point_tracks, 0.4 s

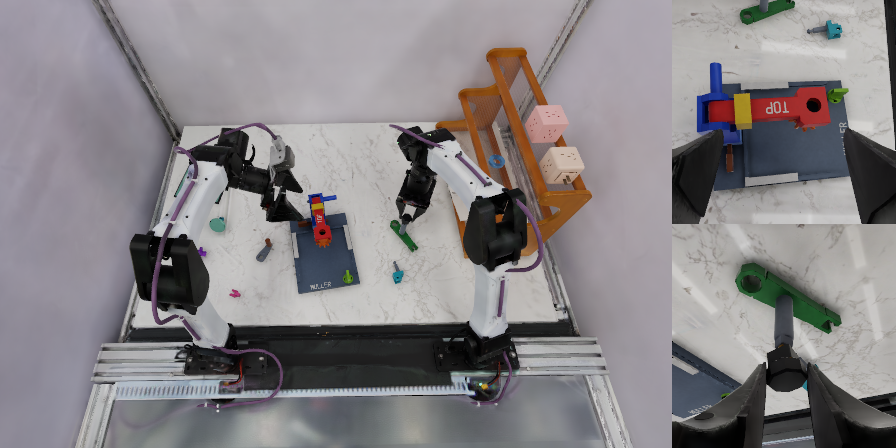R 196 -26 998, 1 48 88, 92 34 -20, 28. L -89 -54 877, 92 20 35, 7 78 -62, 85. Camera 953, -1 -50 -87
0: (416.0, 189.4, 0.893)
1: (399.8, 211.4, 1.003)
2: (416.7, 217.3, 0.994)
10: (248.0, 189.7, 0.835)
11: (298.6, 218.3, 0.845)
12: (298.3, 185.4, 0.910)

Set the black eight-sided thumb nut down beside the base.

0: (415.3, 188.0, 0.893)
1: (403.8, 213.7, 0.998)
2: (411.2, 213.6, 0.998)
10: (248.1, 189.7, 0.835)
11: (298.6, 218.4, 0.844)
12: (298.3, 185.3, 0.910)
